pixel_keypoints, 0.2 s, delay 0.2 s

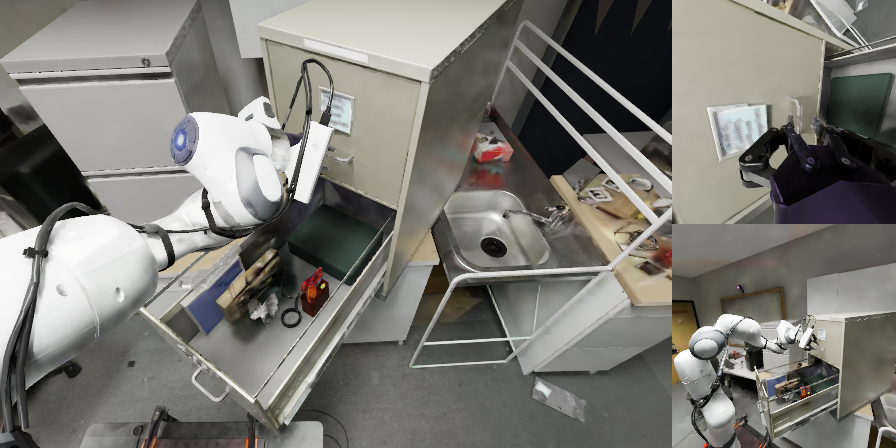R -26 -148 733, 52 -11 85, -34 88 32, 40. Camera 1006, 0 -66 -75

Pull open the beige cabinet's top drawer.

R456396530493383528486417524
